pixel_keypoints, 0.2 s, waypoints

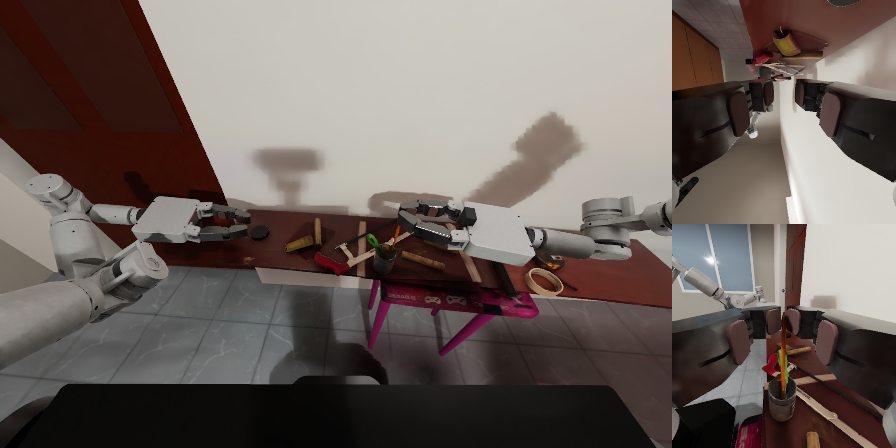R 166 -27 570, -96 -20 21, 29 -66 69, 16. L -290 1 708, 98 9 20, -7 -73 68, 43. Base. Camera 633, 0 -71 -70

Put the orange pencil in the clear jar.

R608506528561499529561488519 L371496502413489505409514496 B500500500
